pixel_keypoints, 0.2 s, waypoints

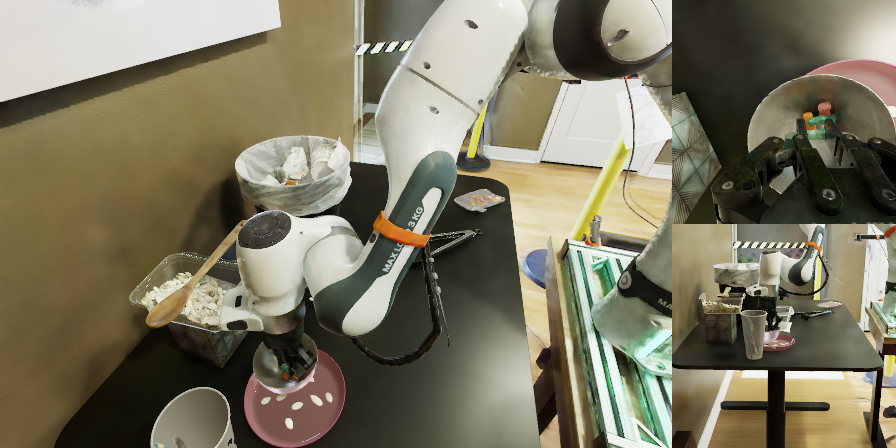R -93 269 649, -1 77 64, 77 41 -49, 25. Camera 642, -4 -80 -60

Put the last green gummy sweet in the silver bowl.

R447655500442695505464722495
